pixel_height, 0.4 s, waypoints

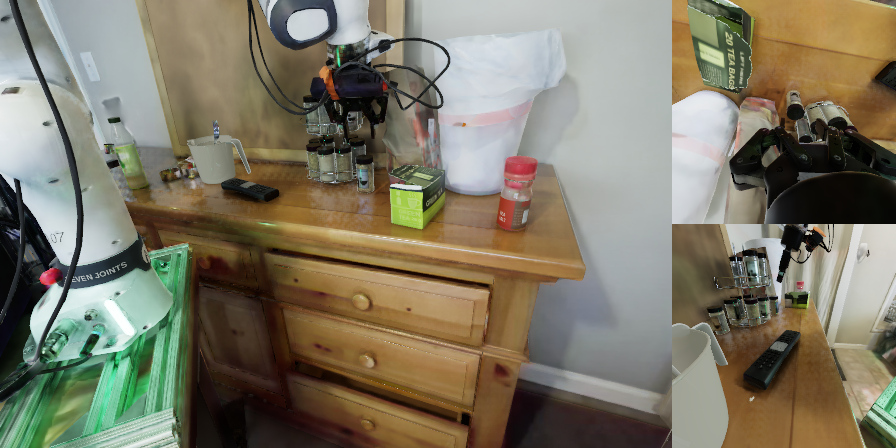R 40 192 807, 8 93 36, -97 -2 26, 57. Camera 348, -4 46 88, 100 8 0

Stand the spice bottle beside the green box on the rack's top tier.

R362149116501494498499
